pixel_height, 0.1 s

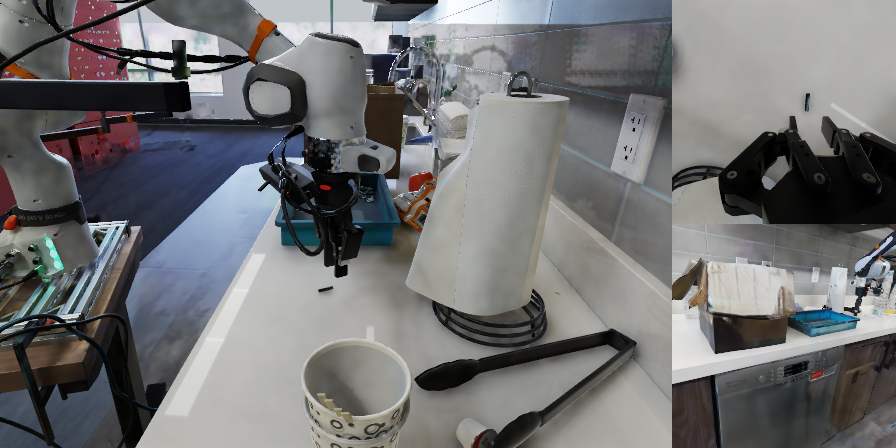R -1 332 607, 1 100 0, -44 0 90, 36. Camera 380, 0 39 92, 100 0 0

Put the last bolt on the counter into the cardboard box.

R335267045500500500498
